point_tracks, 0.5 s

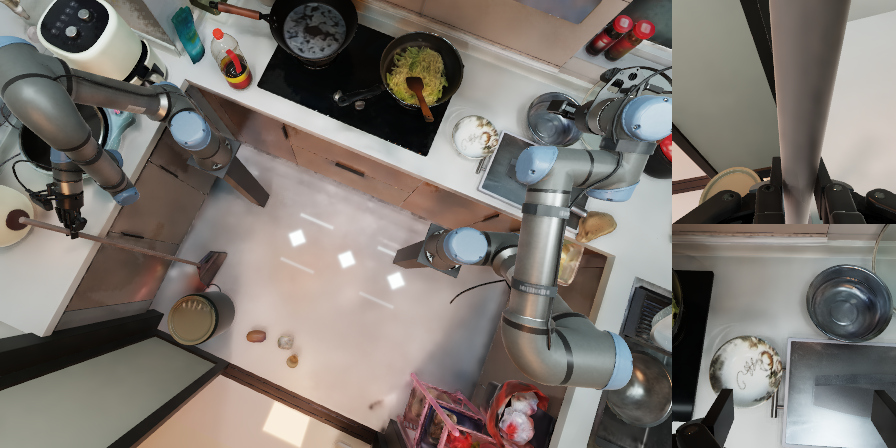R 611 -285 837, 20 -34 92, 92 38 -6, 88. L -933 36 1127, -28 87 41, -87 -41 27, 21. Camera 2030, 0 -15 -99
0: (593.8, 116.6, 0.727)
1: (549.0, 108.1, 0.841)
2: (588.7, 122.7, 0.834)
10: (70.1, 203.7, 1.078)
11: (68.4, 231.6, 1.133)
12: (75.9, 236.5, 1.121)

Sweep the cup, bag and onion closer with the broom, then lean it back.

10: (74.0, 203.1, 1.069)
11: (73.9, 232.6, 1.121)
12: (77.7, 235.0, 1.116)
